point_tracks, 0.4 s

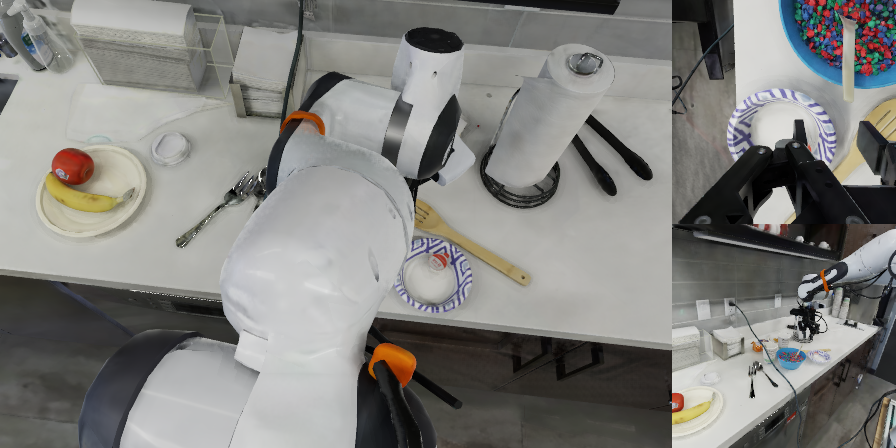R 110 -18 854, -1 57 82, 8 -82 57, 44. Camera 915, 0 -45 -89
0: (409.2, 166.9, 0.756)
1: (399.8, 228.5, 0.836)
2: (400.0, 198.8, 0.872)

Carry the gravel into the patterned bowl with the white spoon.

0: (399.4, 153.7, 0.770)
1: (385.9, 216.4, 0.847)
2: (393.5, 189.5, 0.885)
